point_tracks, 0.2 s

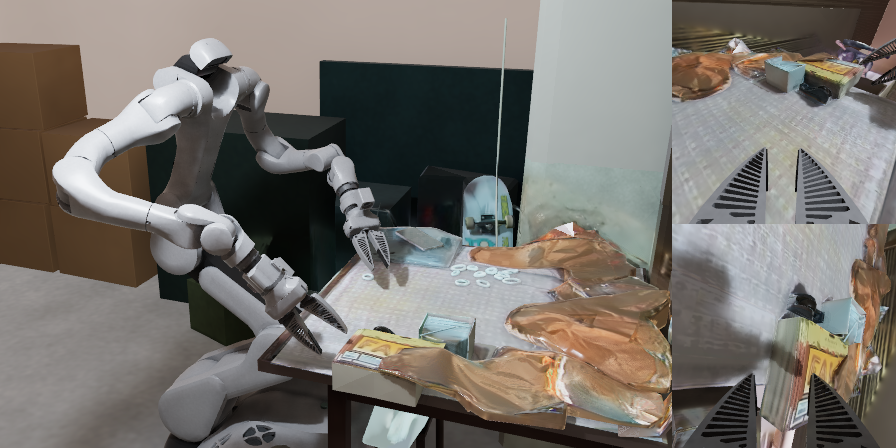R -14 254 1561, 69 70 19, 72 -63 -30, 70. L 118 110 1927, 31 80 -52, -92 13 -36, 38. Camera 851, 0 -94 -34
0: (291.7, 301.7, 1.539)
1: (315.5, 349.8, 1.575)
2: (344.2, 326.3, 1.548)
10: (364.4, 229.1, 1.990)
11: (369.4, 265.5, 1.917)
12: (388.3, 262.4, 1.938)

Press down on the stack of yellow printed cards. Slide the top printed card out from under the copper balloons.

0: (291.8, 301.7, 1.539)
1: (315.5, 349.8, 1.575)
2: (344.3, 326.2, 1.548)
10: (358.8, 235.9, 1.940)
11: (365.4, 272.4, 1.866)
12: (381.8, 269.8, 1.883)
